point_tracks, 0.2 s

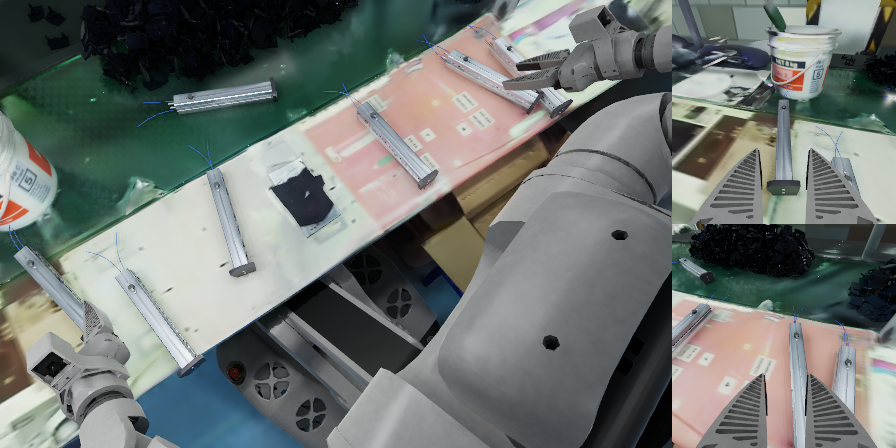R 393 -324 921, -55 -13 83, 61 -73 29, 53. L -453 169 726, -63 -31 71, 66 -70 27, 63. Base. Camera 834, 0 -36 -93
0: (572.1, 65.2, 0.822)
1: (508.2, 86.1, 0.910)
2: (524.5, 64.9, 0.932)
10: (86.7, 360.1, 0.641)
11: (91.9, 304.4, 0.738)
12: (52.1, 341.3, 0.715)
base: (0.000, 0.000, 0.000)

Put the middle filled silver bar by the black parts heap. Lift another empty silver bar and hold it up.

0: (575.6, 64.4, 0.823)
1: (511.1, 85.2, 0.911)
2: (527.3, 63.6, 0.933)
10: (86.8, 360.3, 0.641)
11: (92.2, 304.2, 0.738)
12: (51.7, 341.7, 0.715)
